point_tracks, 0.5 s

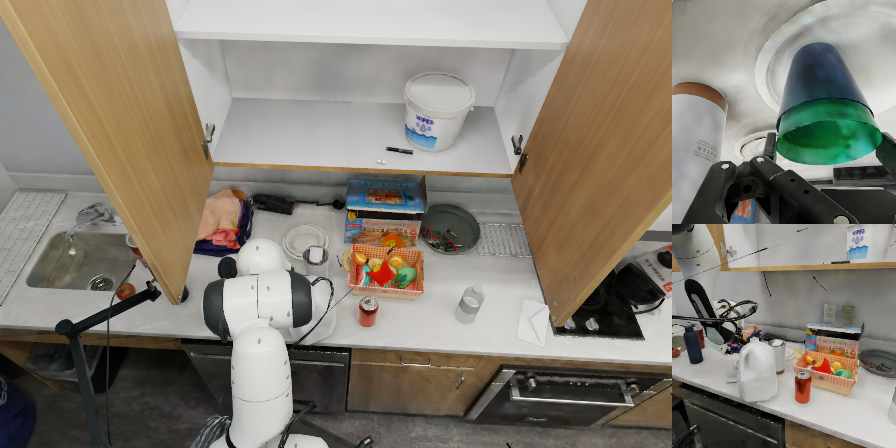R -228 154 1524, 21 9 97, -93 -28 22, 81. Camera 1374, 0 -63 -77
0: (257.8, 268.2, 1.408)
1: (283.9, 272.4, 1.513)
2: (258.1, 263.5, 1.536)

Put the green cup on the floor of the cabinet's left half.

0: (255.7, 259.2, 1.368)
1: (280.2, 263.3, 1.476)
2: (258.6, 256.0, 1.494)
